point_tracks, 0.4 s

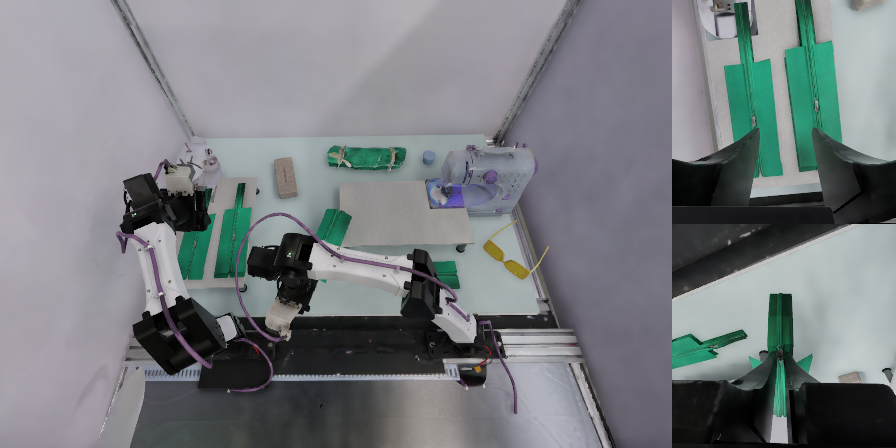R -76 157 845, -4 53 85, -94 -30 15, 8. L -369 -15 890, 7 -22 97, 100 5 -6, 54. Camera 958, -2 -51 -86
0: (303.8, 266.2, 0.743)
1: (311.1, 288.2, 0.843)
2: (300.7, 284.5, 0.847)
10: (172.1, 229.1, 0.773)
11: (210.4, 219.1, 0.888)
12: (183.5, 217.7, 0.892)

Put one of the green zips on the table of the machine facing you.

0: (297.5, 279.1, 0.773)
1: (306.4, 297.9, 0.873)
2: (298.0, 297.7, 0.874)
10: (172.2, 229.1, 0.773)
11: (210.6, 219.2, 0.888)
12: (183.6, 217.8, 0.893)
